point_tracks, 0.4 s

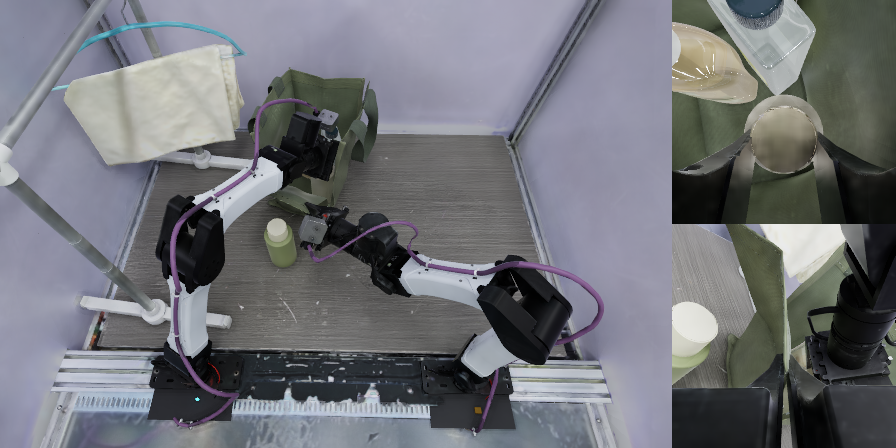R -63 -36 820, -84 -47 27, 38 -86 -32, 3. L -37 -156 984, 35 -28 90, 90 38 -23, 47. Camera 909, 0 -52 -86
0: (353.9, 233.9, 0.788)
1: (305.6, 212.2, 0.824)
2: (309.4, 203.1, 0.817)
10: (302.5, 171.9, 0.876)
11: (333.2, 169.3, 0.976)
12: (310.8, 160.5, 0.991)

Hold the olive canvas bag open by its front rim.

0: (353.9, 233.8, 0.787)
1: (303.0, 218.3, 0.828)
2: (312.0, 196.5, 0.811)
10: (302.4, 172.8, 0.878)
11: (335.1, 171.5, 0.977)
12: (308.2, 160.9, 0.995)
